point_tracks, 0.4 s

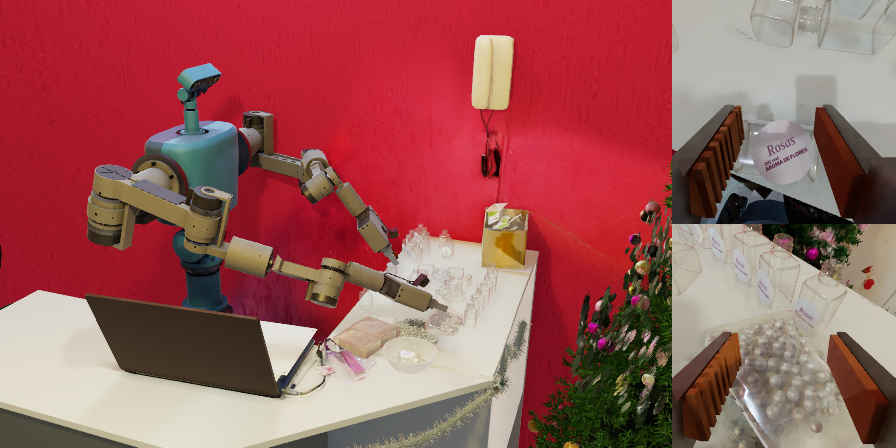R 244 195 1708, 85 35 39, 36 15 -92, 40. L 163 96 1991, 58 77 27, -3 34 -94, 31. Camera 821, 0 -94 -34
0: (396.6, 289.4, 1.662)
1: (431.7, 302.0, 1.735)
2: (443.8, 308.3, 1.681)
10: (370.0, 225.4, 1.960)
11: (394.8, 262.0, 1.967)
12: (393.8, 254.9, 2.016)

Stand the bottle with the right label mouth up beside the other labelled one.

0: (396.7, 289.3, 1.661)
1: (431.8, 302.0, 1.735)
2: (443.7, 308.2, 1.681)
10: (370.4, 217.2, 1.952)
11: (395.2, 254.1, 1.959)
12: (394.3, 247.2, 2.007)
